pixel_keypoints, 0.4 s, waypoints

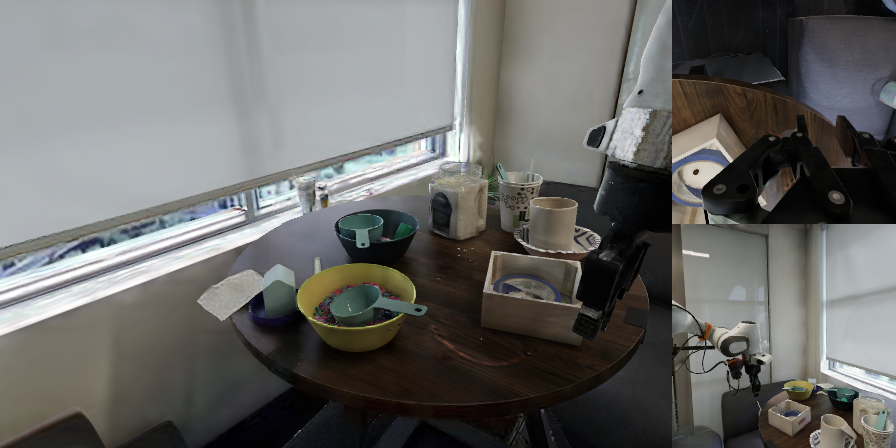R 274 104 437, -16 93 32, -74 11 -67, 33. Camera 393, -7 -92 -38

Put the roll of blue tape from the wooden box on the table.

R713398826704521776675522817
